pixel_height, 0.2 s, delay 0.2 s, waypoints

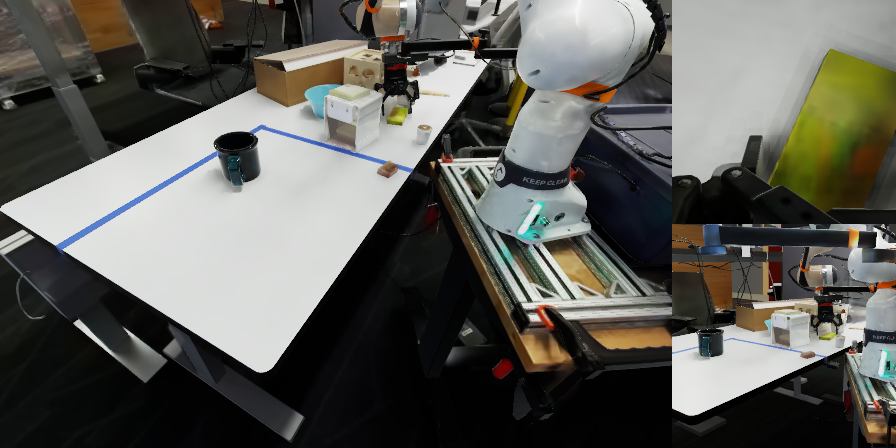R 210 455 1068, 9 89 -44, -99 6 -9, 88. Camera 466, 1 66 75, 100 -1 0

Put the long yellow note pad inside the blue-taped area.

R397115014500501500499
